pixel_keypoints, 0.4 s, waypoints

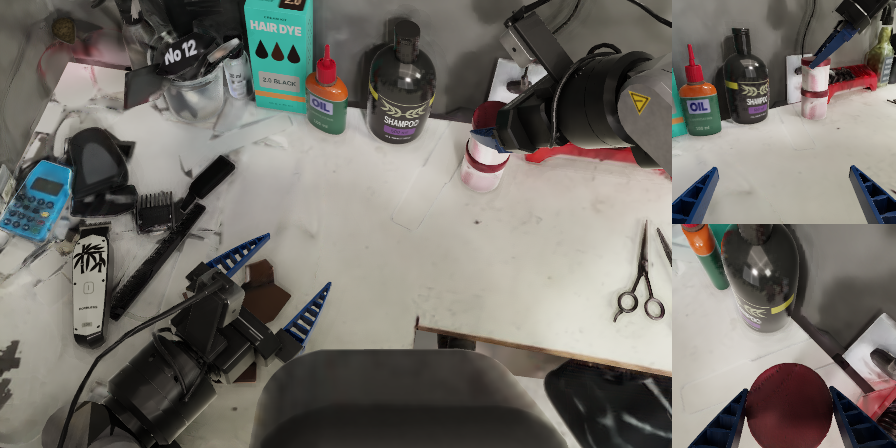R 192 -123 923, -43 -4 90, 76 -56 33, 56. L -49 48 859, 66 -65 38, 76 58 -31, 88. Camera 857, 1 -49 -87

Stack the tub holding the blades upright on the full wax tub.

R728337504648362511669339496 L379679500491607501423525499
